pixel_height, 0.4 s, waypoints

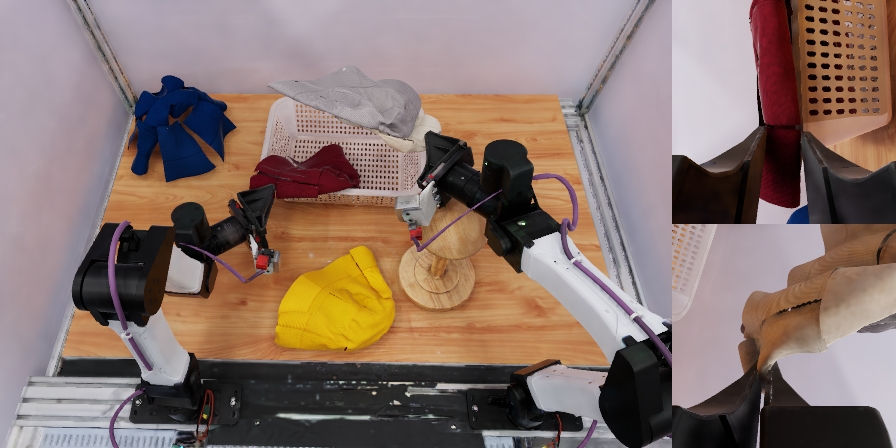R 149 665 557, -64 23 74, -33 -94 1, 6. L -148 831 556, 82 9 56, -6 100 -7, 27. Camera 951, -2 86 51, 100 2 0

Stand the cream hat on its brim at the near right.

R429141286501500500494 L271197118500500500535
